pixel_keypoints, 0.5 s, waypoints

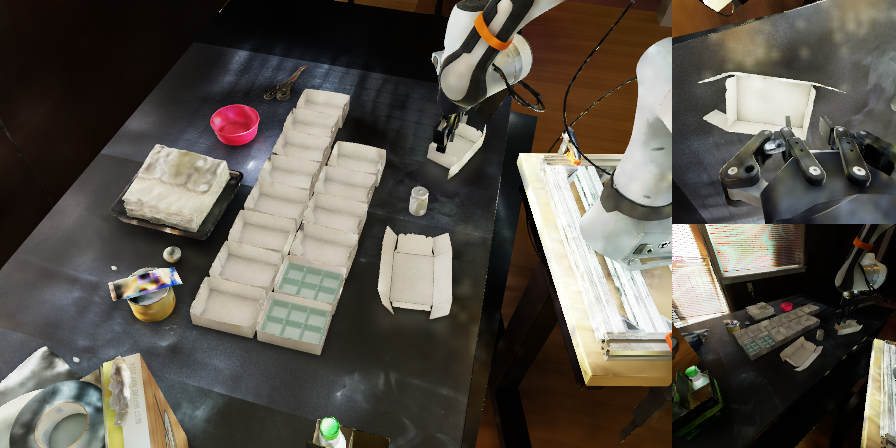R 256 -189 1288, 1 63 77, -52 66 -54, 43. Camera 916, 0 -65 -76

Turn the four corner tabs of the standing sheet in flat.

R629331479617371494624419465
